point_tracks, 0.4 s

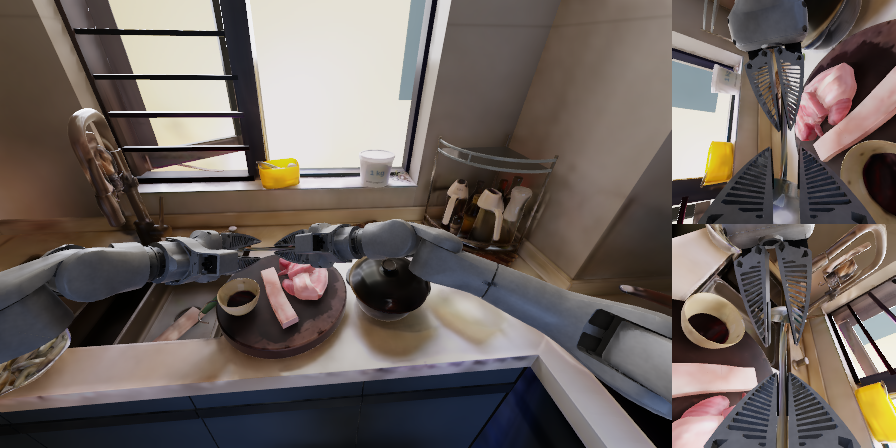R -144 64 700, -80 11 60, -4 -99 13, 11. L -202 64 667, 41 0 91, -3 100 2, 33. Base. Camera 580, 1 -84 -54
0: (315.0, 246.0, 0.629)
1: (280.3, 254.8, 0.698)
2: (280.2, 242.8, 0.702)
10: (214.1, 255.4, 0.557)
11: (253.8, 261.0, 0.667)
12: (254.4, 239.4, 0.666)
base: (0.000, 0.000, 0.000)

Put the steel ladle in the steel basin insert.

0: (315.0, 246.0, 0.629)
1: (280.3, 252.7, 0.699)
2: (280.2, 245.0, 0.702)
10: (215.5, 254.9, 0.561)
11: (254.7, 260.9, 0.671)
12: (255.3, 238.6, 0.670)
